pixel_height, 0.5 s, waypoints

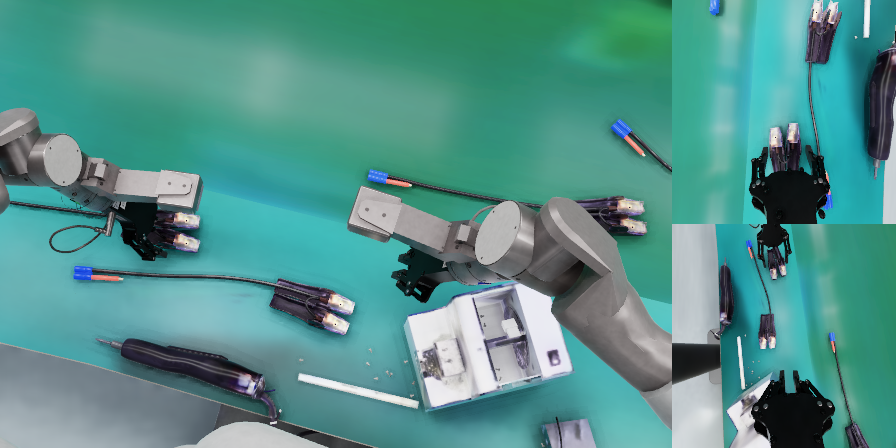R 85 906 224, -38 91 14, 35 0 94, 15. L -249 1031 315, 36 93 -7, -15 -1 -99, 69. Camera 1061, 0 95 30, 100 0 0

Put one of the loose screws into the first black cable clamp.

R360301129496491482499 L186235062495506477501
